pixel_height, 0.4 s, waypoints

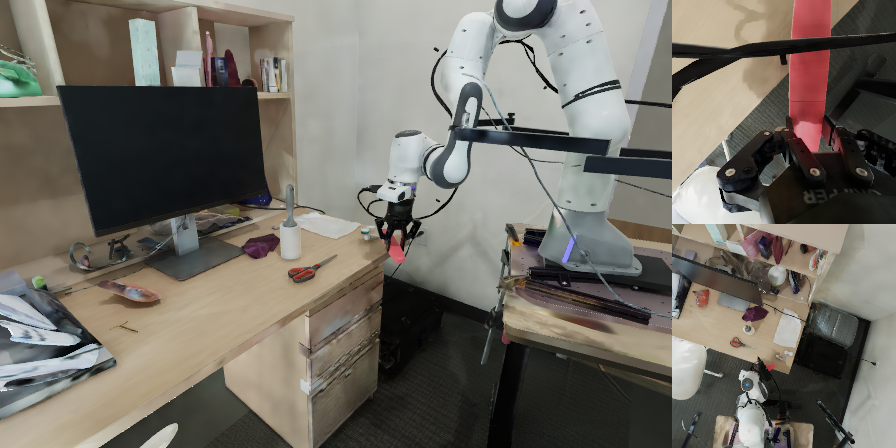R 181 466 1018, -5 100 4, 99 4 11, 40. Camera 521, 0 36 93, 100 0 0

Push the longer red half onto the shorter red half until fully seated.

R383236063496560498460
